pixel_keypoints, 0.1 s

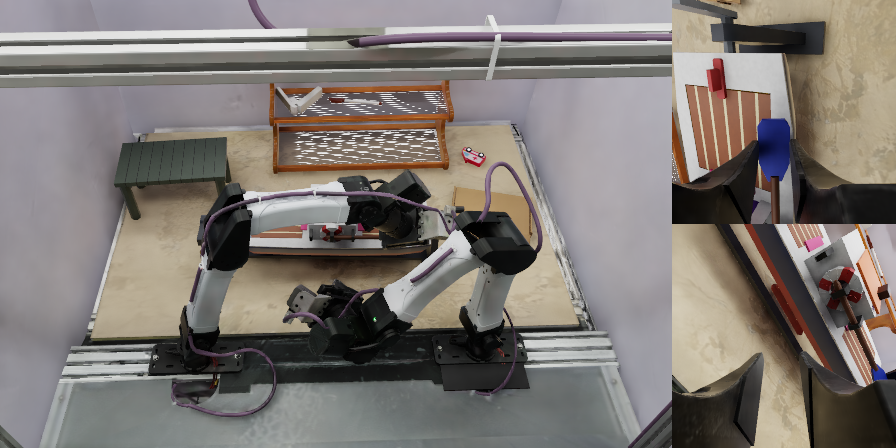R -9 138 1242, -45 -52 73, 48 -82 -29, 32. L 144 27 1296, 50 23 84, -1 97 -26, 25. Camera 1172, 0 -66 -75

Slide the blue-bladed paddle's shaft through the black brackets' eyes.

R523654500491611499501586501 L537500500563525502562512497
